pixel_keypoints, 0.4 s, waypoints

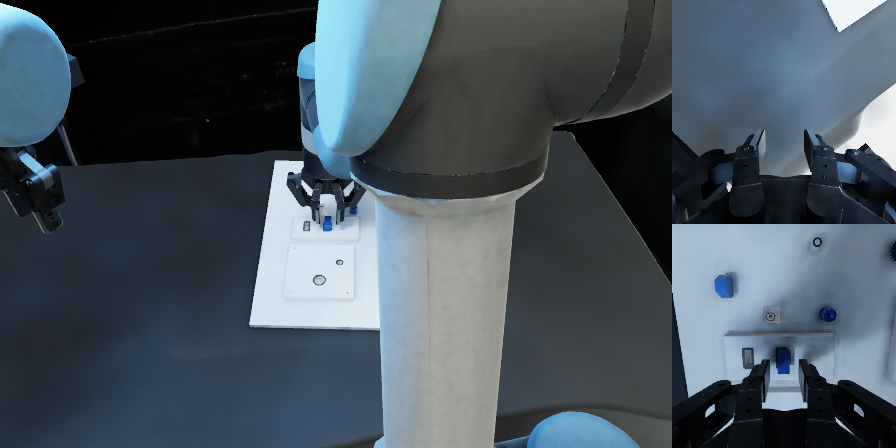R -13 -18 932, 0 68 73, 100 2 -2, 27. L -318 -17 578, -3 68 73, 82 43 -37, 36. Camera 723, 0 -68 -73

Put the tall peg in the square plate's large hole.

R491398497477478498507479498 L152336500217492502186461499
